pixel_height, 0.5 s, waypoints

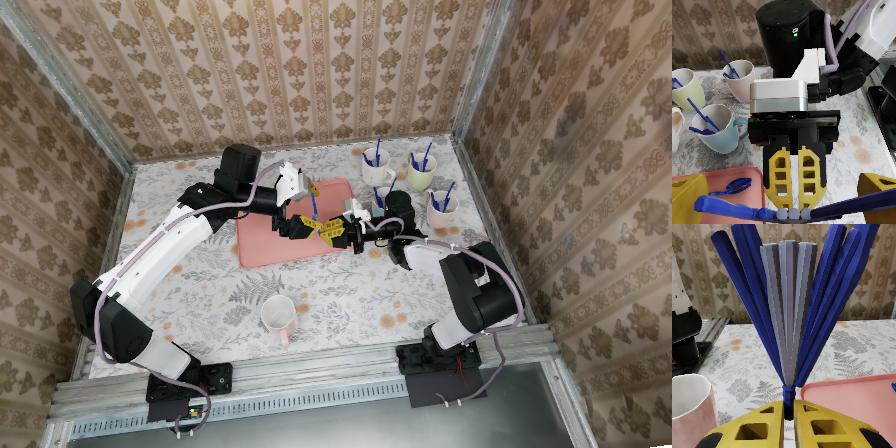R -41 748 449, -100 4 -8, -8 1 100, 3. L -57 651 453, 90 43 10, 10 4 -99, 74. Camera 961, -2 84 54, 100 2 0

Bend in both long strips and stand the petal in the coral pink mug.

R324234213500500500497 L315209313500502499499
